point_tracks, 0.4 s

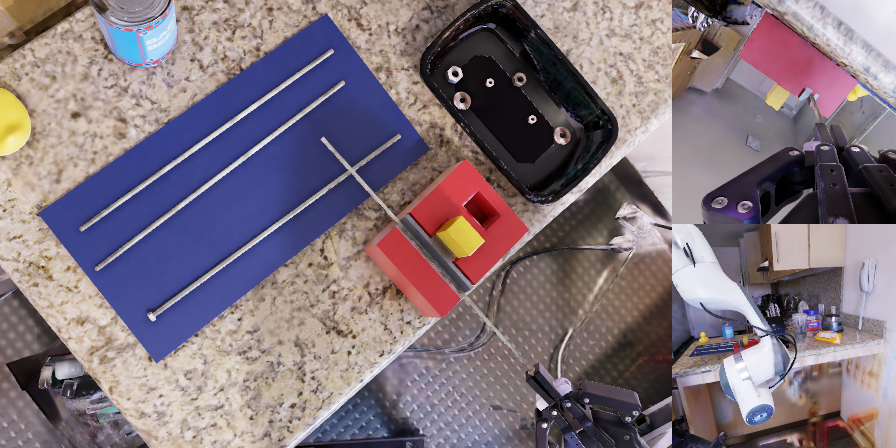R 212 161 701, -67 -74 -6, -70 60 39, 6. Camera 708, 19 -11 -98
0: (613.9, 461.8, 0.708)
1: (549.9, 372.2, 0.696)
2: (529.6, 384.9, 0.706)

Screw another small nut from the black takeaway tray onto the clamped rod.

0: (619.5, 466.8, 0.708)
1: (564.4, 371.2, 0.692)
2: (525.3, 395.7, 0.711)
